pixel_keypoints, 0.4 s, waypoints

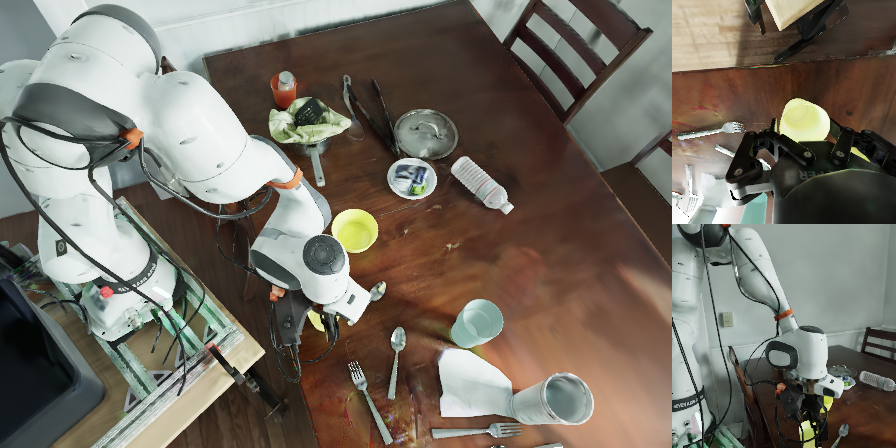R -26 205 1022, -2 46 89, -27 -86 43, 88. Camera 1066, 2 -46 -89

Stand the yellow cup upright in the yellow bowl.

R488607501495665501483600501
